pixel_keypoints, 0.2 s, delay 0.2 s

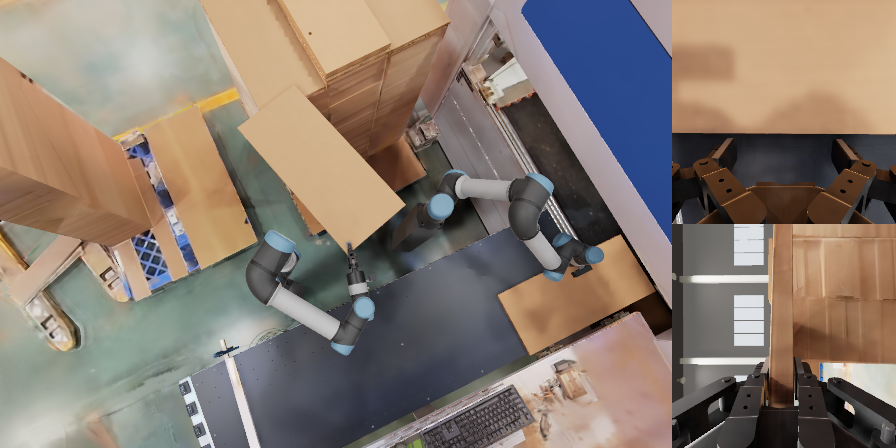R 55 95 1539, -20 -96 20, 0 20 98, 18. L 1144 196 1922, 0 20 98, -91 41 -8, 85. Camera 1941, 0 -20 -98

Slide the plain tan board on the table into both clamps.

R519577500513533506513535494 L735557499711568499730554500
